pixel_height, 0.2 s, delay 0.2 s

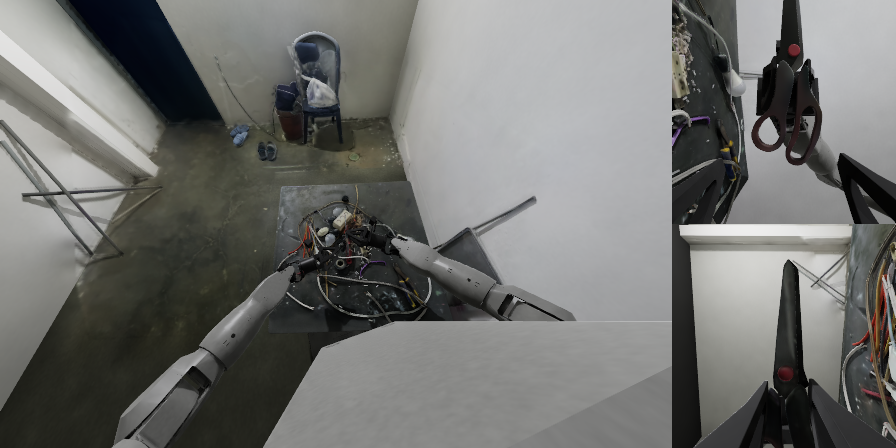R 52 730 331, -96 -1 27, -1 100 1, 31. L -4 741 245, 92 1 40, 0 -100 1, 89. Base. Head -17 63. Camera 923, 0 89 46, 100 0 0

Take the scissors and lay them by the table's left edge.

R348235190499499500469 L336254182500501500500 B500500500
